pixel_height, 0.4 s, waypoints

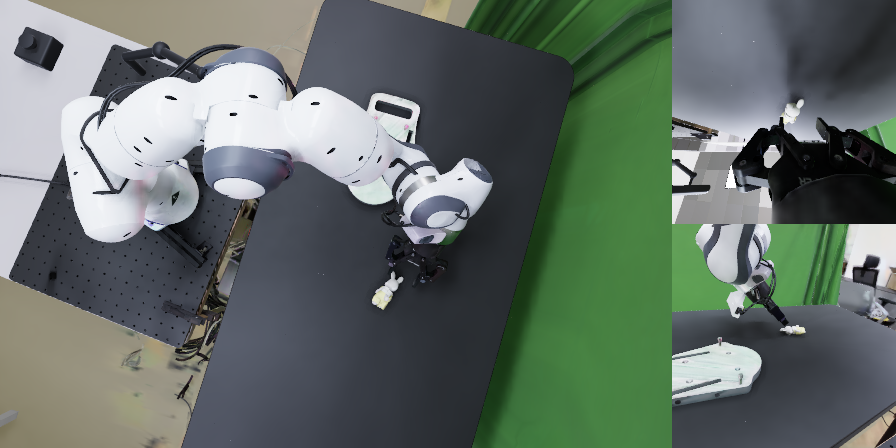R 157 1129 -52, -33 71 -62, 89 1 -46, 61. Camera 1187, 0 100 7, 100 0 0

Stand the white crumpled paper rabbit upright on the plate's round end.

R395283027499518500499
